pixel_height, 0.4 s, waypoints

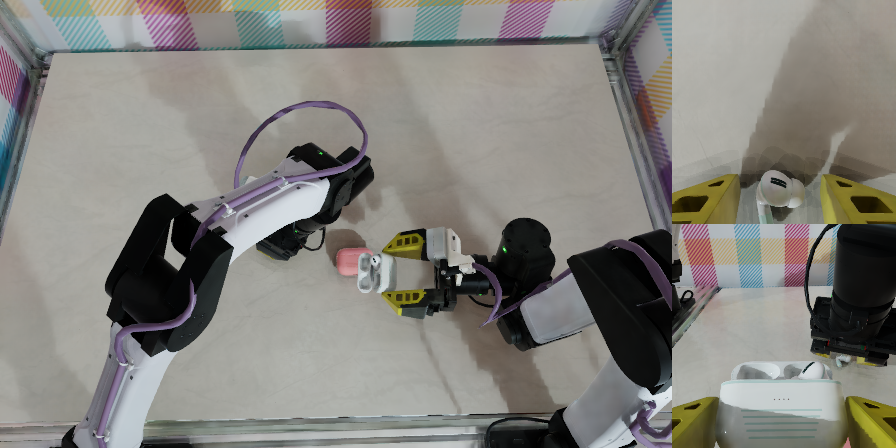R 72 705 252, -100 7 5, 5 0 100, 60. L -107 799 358, -45 87 17, 38 2 92, 39. Camera 812, -1 91 42, 100 1 0

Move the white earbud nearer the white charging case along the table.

R390274107500500500459 L276223056501500501501
